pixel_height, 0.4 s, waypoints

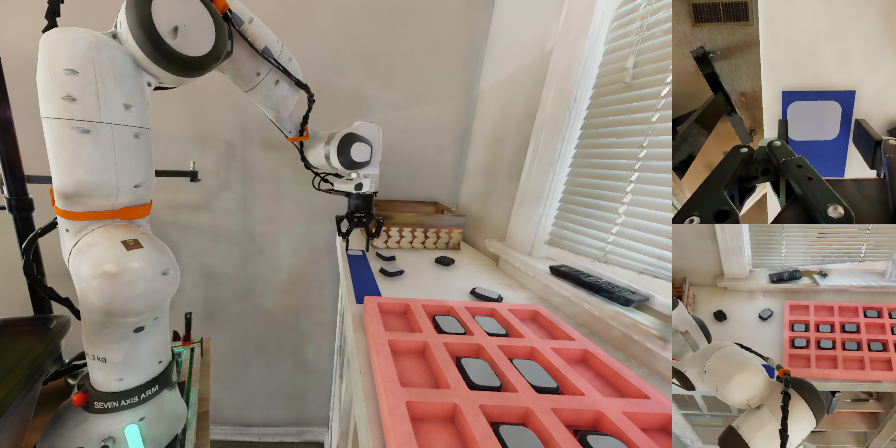R 81 268 744, 1 100 -2, 100 -1 4, 55. Camera 286, 2 26 97, 100 -7 0

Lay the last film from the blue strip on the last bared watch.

R356250009503500502499
